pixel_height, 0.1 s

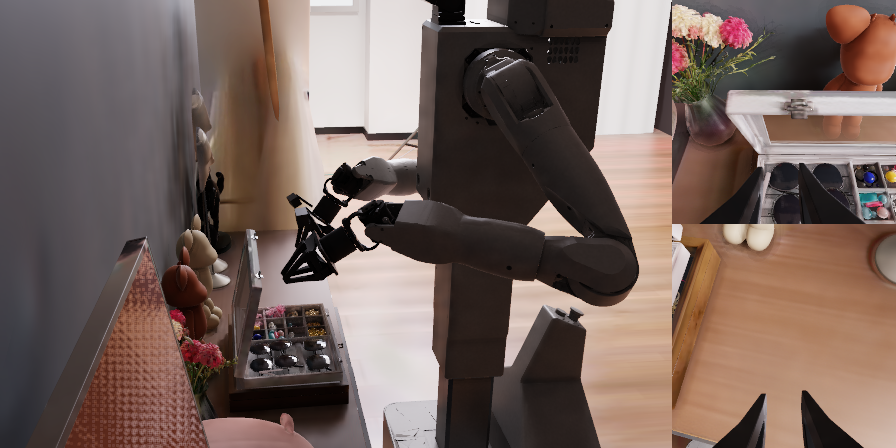R -90 750 1885, -58 77 -25, -32 7 94, 22. L -95 630 1426, -85 51 -12, -15 0 99, 22. Camera 900, 0 34 94, 100 0 0

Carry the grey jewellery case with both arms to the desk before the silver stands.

R298250150495504501501 L296287247500501493501
